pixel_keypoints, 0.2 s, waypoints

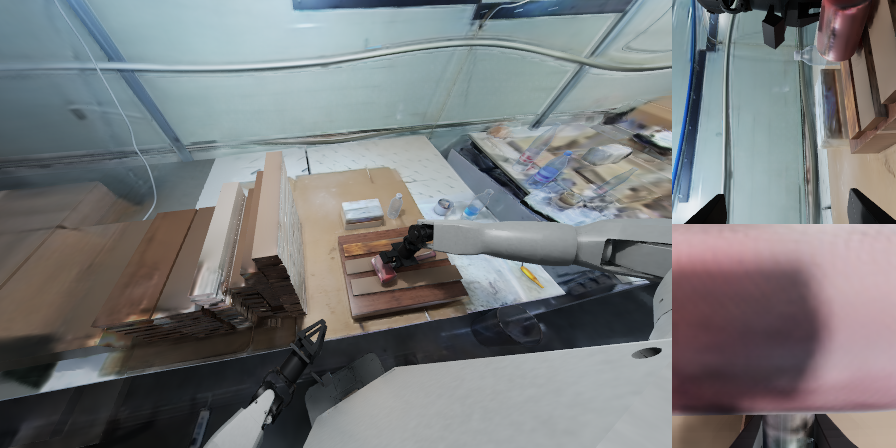R 243 170 777, -21 66 72, -31 -74 60, 21. L -40 304 560, 61 -62 50, 0 62 78, 56. Base. Head -25 52. Camera 825, 0 -62 -78

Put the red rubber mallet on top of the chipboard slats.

R572538498560565507557559491 L458712500487656500486648500 B500500499 E500499
